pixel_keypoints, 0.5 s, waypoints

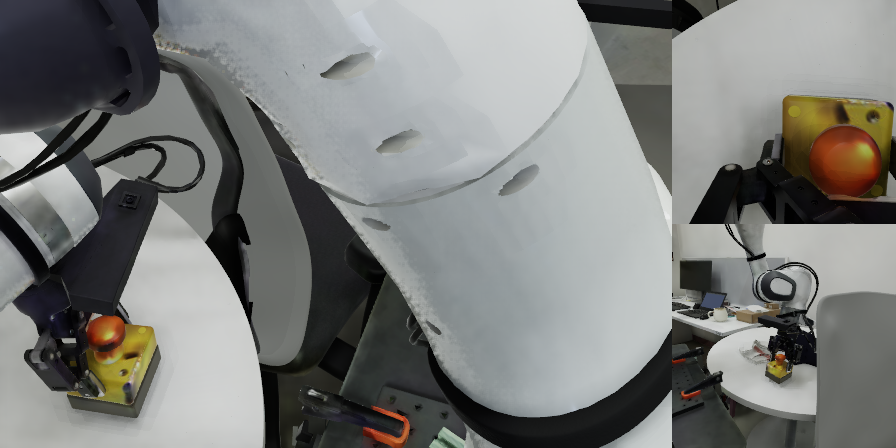R -228 134 872, 25 67 70, -16 74 -65, 75. Camera 795, 0 -66 -75

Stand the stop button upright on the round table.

R225590516287665500269733532
